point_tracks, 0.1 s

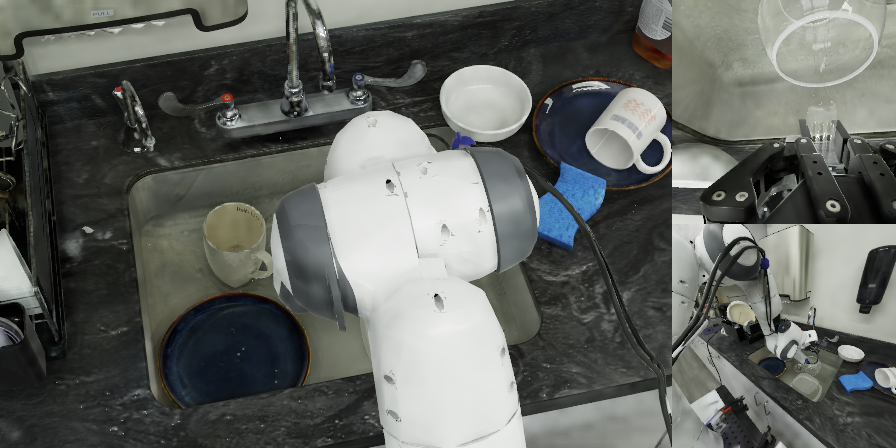R 62 -73 1457, 4 -17 99, -100 -4 3, 24. Camera 1165, 0 -58 -82
0: (378.9, 184.3, 1.338)
1: (393.7, 174.4, 1.456)
2: (363.7, 173.2, 1.457)

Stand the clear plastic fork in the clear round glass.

0: (378.5, 177.7, 1.351)
1: (384.7, 169.0, 1.469)
2: (371.1, 168.4, 1.469)
